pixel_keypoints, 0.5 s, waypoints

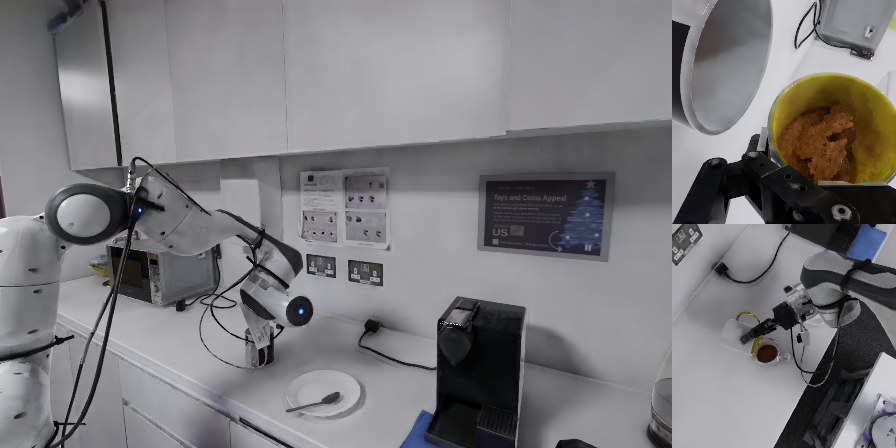R -216 260 1093, -39 18 90, -38 -93 2, 84. Camera 554, -2 -99 -13

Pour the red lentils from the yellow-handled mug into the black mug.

R439626490435629497426603487
